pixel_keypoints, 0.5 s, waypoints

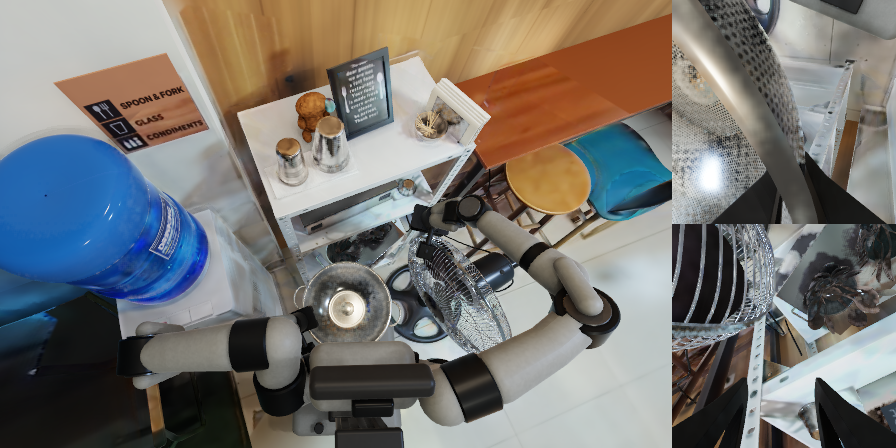R 256 4 998, -2 18 98, -97 -25 3, 42. L -81 296 1083, 31 8 95, -88 40 25, 11. Camera 680, 1 -36 -93

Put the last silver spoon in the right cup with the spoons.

R645473455636495460613485459 L469605428483602433489601435
